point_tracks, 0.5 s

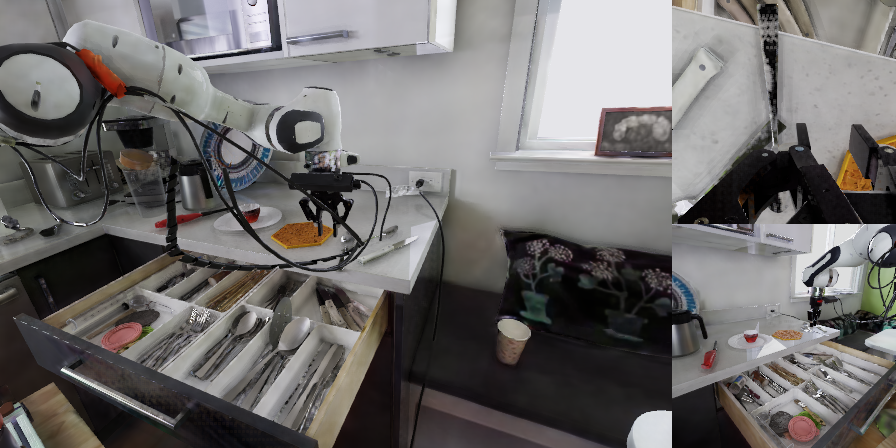R -21 19 858, 4 91 42, -97 -6 21, 36. Camera 412, -6 -92 -39
0: (325.7, 187.5, 0.807)
1: (338.5, 232.1, 0.851)
2: (317.7, 230.7, 0.864)

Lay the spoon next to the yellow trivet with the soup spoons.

0: (340.1, 197.6, 0.785)
1: (353.6, 242.4, 0.829)
2: (331.7, 241.6, 0.840)
